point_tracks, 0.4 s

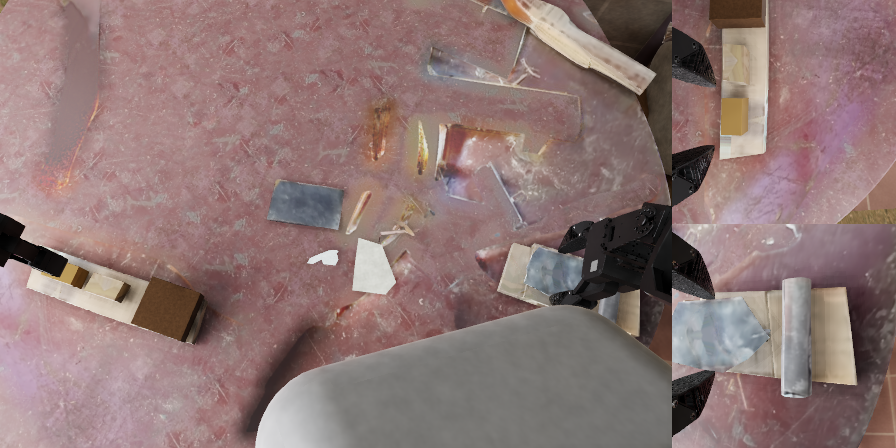R 333 76 820, -14 26 95, -29 91 -29, 71. L -416 52 761, 0 31 95, -95 -30 10, 58. Camera 854, 0 -31 -95
0: (606.3, 258.5, 0.705)
1: (562.5, 247.0, 0.833)
2: (552.2, 303.4, 0.806)
10: (-14.0, 236.7, 0.647)
11: (13.2, 252.9, 0.764)
12: (63.4, 270.1, 0.757)

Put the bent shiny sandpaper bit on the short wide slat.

0: (600.8, 261.6, 0.719)
1: (558.1, 253.1, 0.845)
2: (549.2, 302.3, 0.822)
10: (-14.0, 236.7, 0.647)
11: (13.0, 252.8, 0.765)
12: (63.7, 270.1, 0.757)
